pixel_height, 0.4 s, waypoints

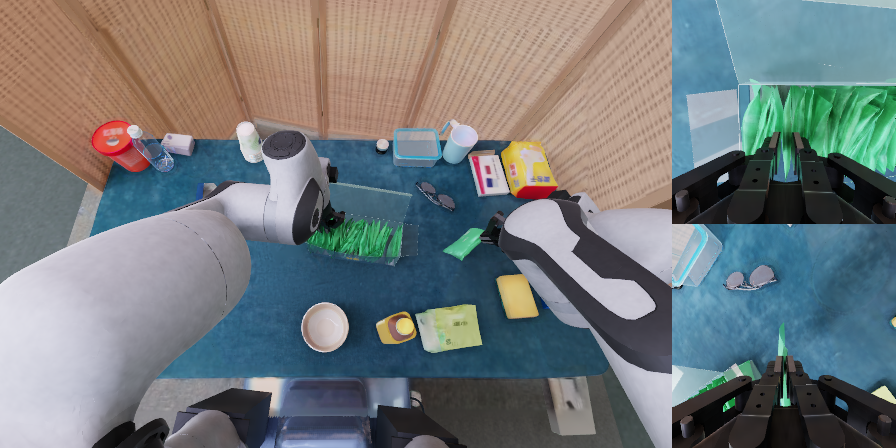R 343 625 219, -20 92 34, 66 38 -65, 3. L -25 712 276, 16 99 -4, 97 -16 -16, 12. Camera 829, 1 93 37, 100 -1 0

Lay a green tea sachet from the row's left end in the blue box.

R517247191521521510497 L324228108501500501488
